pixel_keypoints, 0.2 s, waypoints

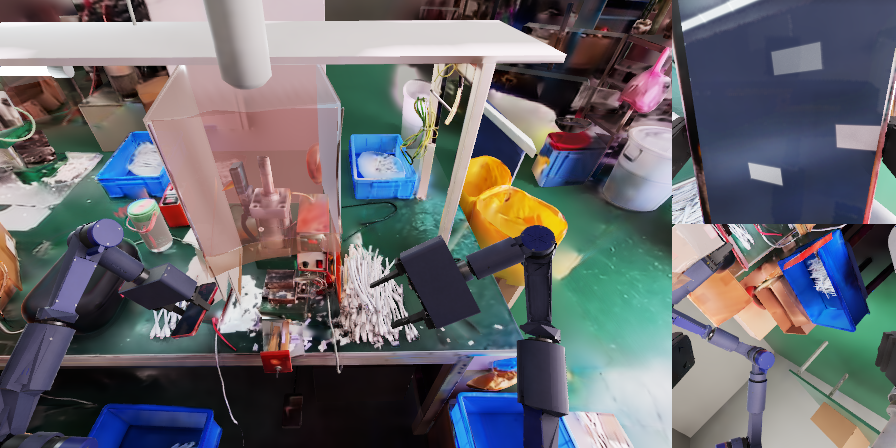R 98 153 614, -86 44 25, 47 88 6, 81. L -356 212 797, 48 63 61, 87 -28 -39, 79. Base. Camera 793, 0 -74 -67

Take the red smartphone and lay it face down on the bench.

R610581500538583500564655500 L299605425353637430338648414 B500500500
